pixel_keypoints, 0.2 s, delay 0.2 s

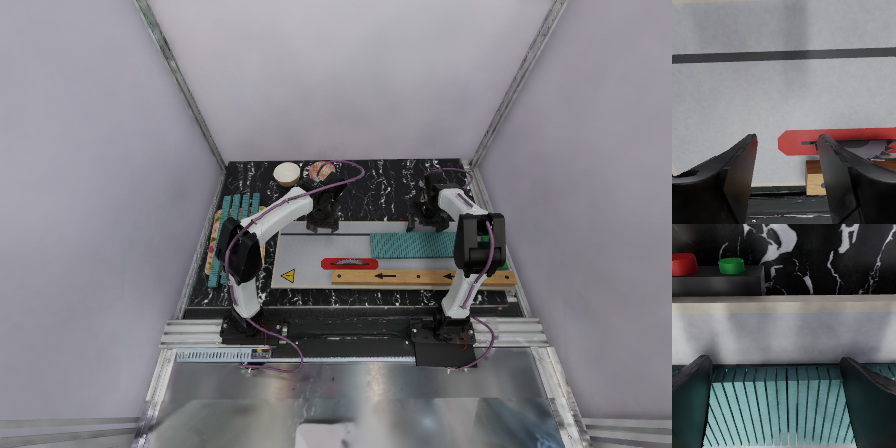R 325 18 1073, 2 31 95, 100 0 -3, 99. L -42 16 980, 3 23 97, 100 1 -3, 50. Camera 979, -2 -54 -84

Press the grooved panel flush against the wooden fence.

R598508472570521476606521475 L485494501500507501477507501
